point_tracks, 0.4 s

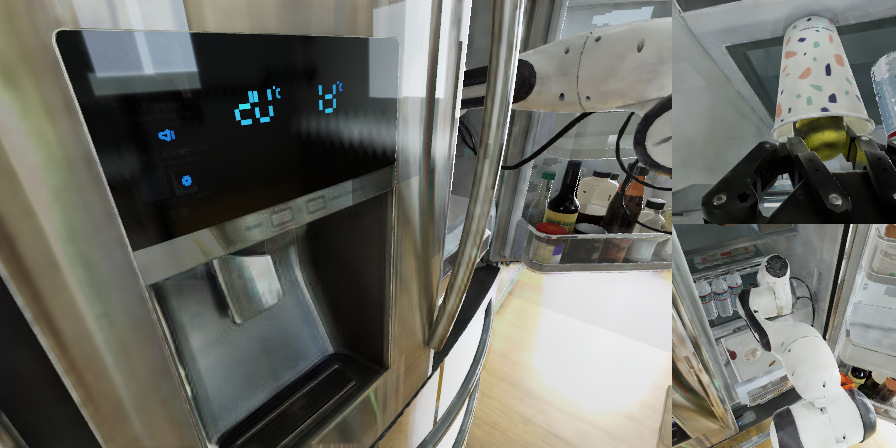R 88 -236 917, -38 39 84, -82 28 -50, 36. Camera 497, -5 -90 -43
0: (389.1, 111.6, 0.816)
1: (374.5, 139.1, 0.931)
2: (359.4, 142.1, 0.903)

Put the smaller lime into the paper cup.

0: (389.2, 111.5, 0.816)
1: (376.4, 138.7, 0.935)
2: (357.3, 142.5, 0.899)
